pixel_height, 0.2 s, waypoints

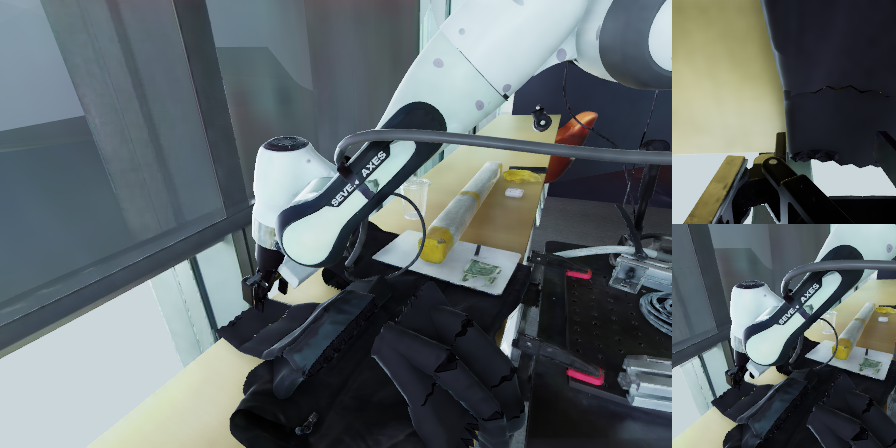R -170 409 552, -25 95 18, -56 0 -83, 67. Camera 444, -4 41 91, 100 9 0

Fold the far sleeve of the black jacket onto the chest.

R268304020501500502501
